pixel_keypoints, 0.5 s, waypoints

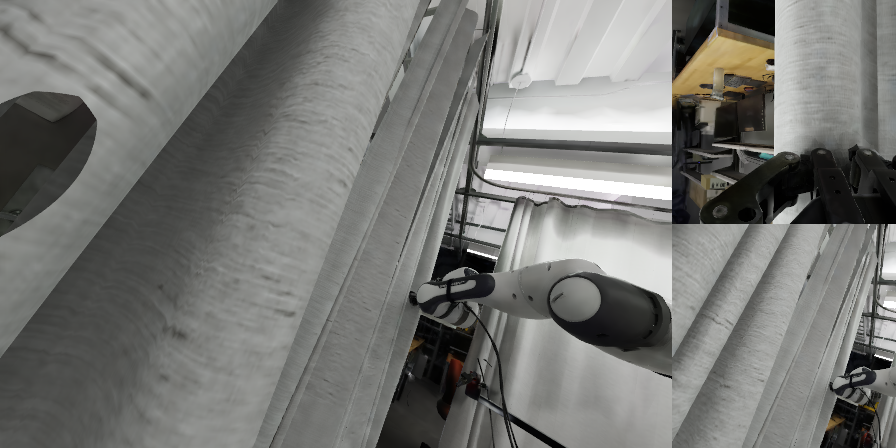R 335 351 977, -27 55 79, -91 -41 -3, 13. Camera 484, 41 -89 20

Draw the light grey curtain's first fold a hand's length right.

R594611517578625513575623513
